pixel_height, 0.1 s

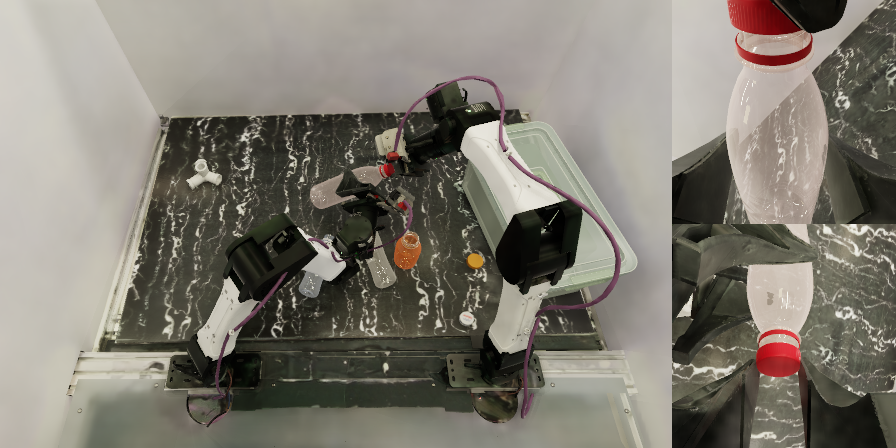R 110 731 569, -75 66 9, -22 -37 90, 30. L 38 794 584, 14 -14 98, 64 77 2, 60. Camera 944, -2 86 50, 100 2 0

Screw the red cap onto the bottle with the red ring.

R385170204503501498470 L358180150500500500494
